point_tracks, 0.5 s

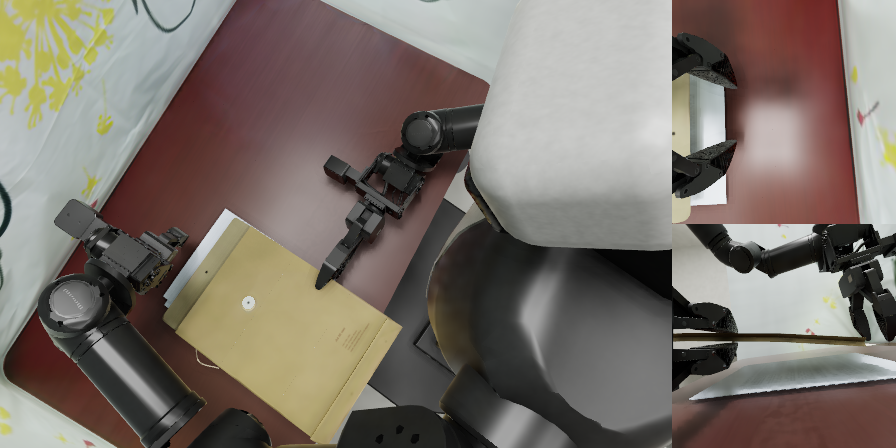R -26 108 837, -58 80 -14, 11 25 96, 11. L -322 70 881, -14 7 99, 57 -81 14, 71. Camera 920, 0 -18 -98
0: (359.8, 230.7, 0.854)
1: (320.3, 282.9, 0.822)
2: (322.7, 285.1, 0.852)
10: (150.4, 261.0, 0.763)
11: (181.2, 241.3, 0.888)
12: (151.7, 280.4, 0.875)

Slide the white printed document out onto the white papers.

0: (359.8, 230.5, 0.854)
1: (320.8, 283.1, 0.827)
2: (322.3, 284.5, 0.847)
10: (161.0, 258.0, 0.777)
11: (189.6, 236.0, 0.902)
12: (158.2, 279.0, 0.888)
